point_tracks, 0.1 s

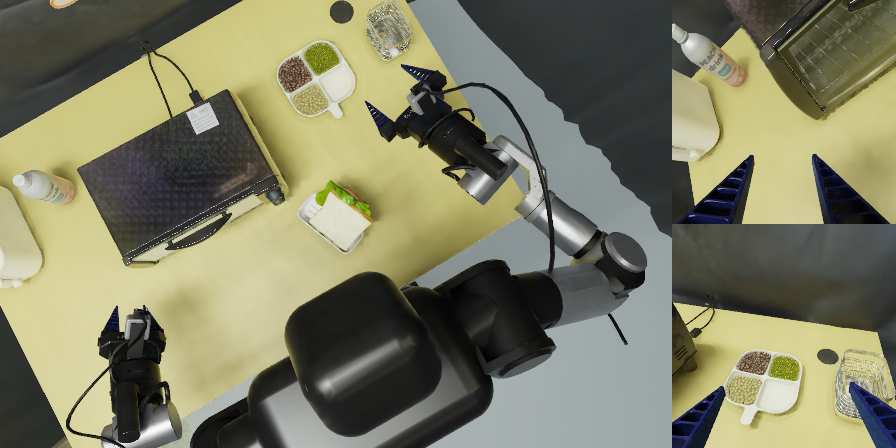R 104 -283 1147, -68 -65 34, 70 -72 2, 103. L -421 176 1151, -29 -68 67, 90 5 44, 51. Camera 1347, 0 -8 -100
0: (429.8, 120.2, 1.106)
1: (365.6, 107.3, 1.146)
2: (407.5, 64.3, 1.148)
10: (133.9, 359.0, 1.071)
11: (148.8, 309.2, 1.167)
12: (112.2, 310.0, 1.135)

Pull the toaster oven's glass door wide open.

10: (142.7, 355.5, 1.078)
11: (154.8, 305.2, 1.170)
12: (119.3, 305.1, 1.135)
